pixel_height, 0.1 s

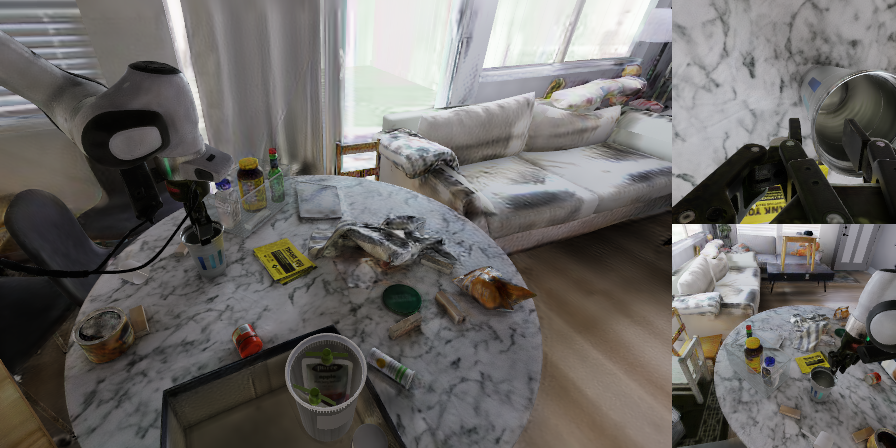R -289 430 569, -7 99 11, -56 -13 82, 36. Camera 576, 0 58 82, 100 0 0

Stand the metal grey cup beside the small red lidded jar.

R209244114499500501501
